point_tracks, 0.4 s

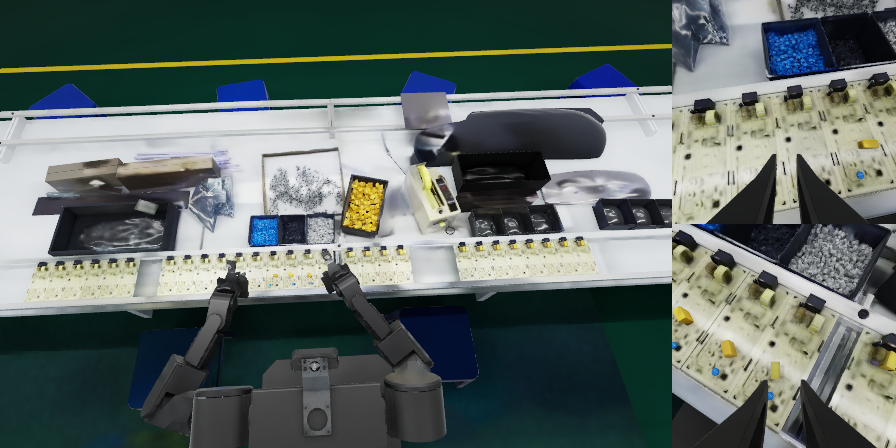R -23 171 1260, -34 -14 93, 84 -48 24, 24. L -331 178 1233, 9 -37 92, 99 10 -6, 15. Camera 1329, 0 -43 -90
0: (341.4, 281.3, 1.148)
1: (324.3, 274.9, 1.254)
2: (334.8, 268.5, 1.265)
10: (228.9, 293.8, 1.123)
11: (246.6, 275.4, 1.232)
12: (236.8, 274.2, 1.235)

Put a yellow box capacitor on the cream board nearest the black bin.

0: (357.6, 281.6, 1.142)
1: (340.5, 270.4, 1.249)
2: (350.2, 265.8, 1.256)
10: (228.9, 293.9, 1.123)
11: (246.5, 275.4, 1.233)
12: (237.0, 274.3, 1.235)
